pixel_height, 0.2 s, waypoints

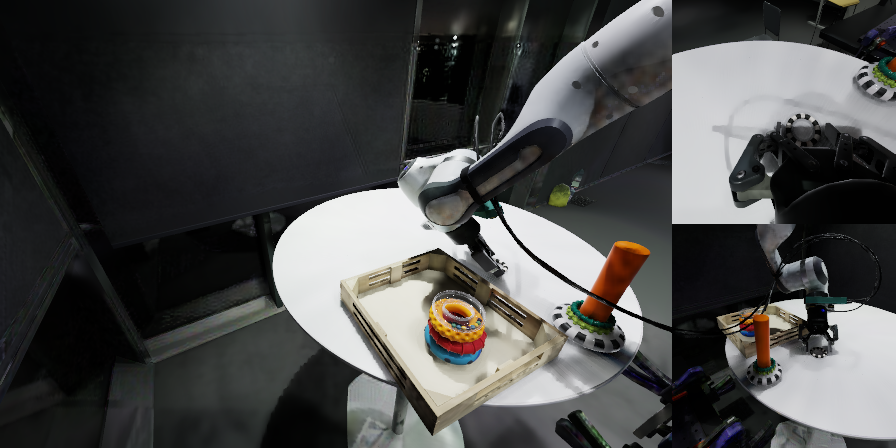R 396 436 558, 69 70 -17, -22 -1 -97, 78. Camera 445, -2 48 88, 100 4 0

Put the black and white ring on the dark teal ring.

R497264012501500500459
